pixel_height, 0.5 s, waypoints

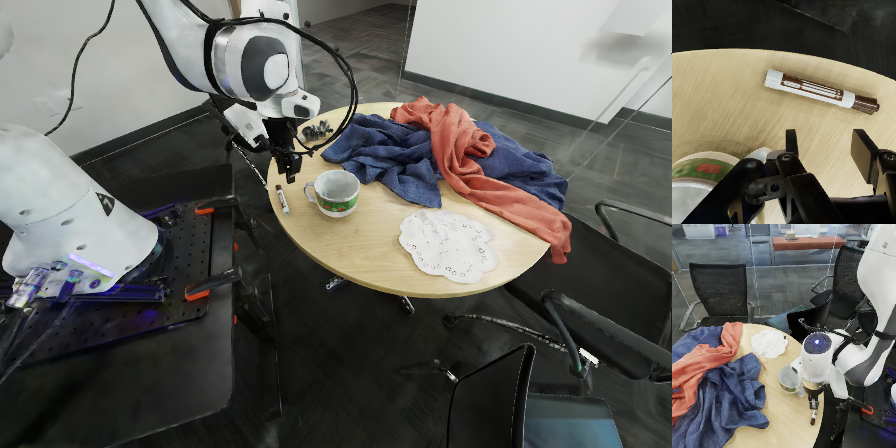R -138 412 497, -7 100 -6, -60 0 80, 44. Camera 507, -1 78 62, 100 1 0

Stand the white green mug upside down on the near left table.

R299170118507590475501
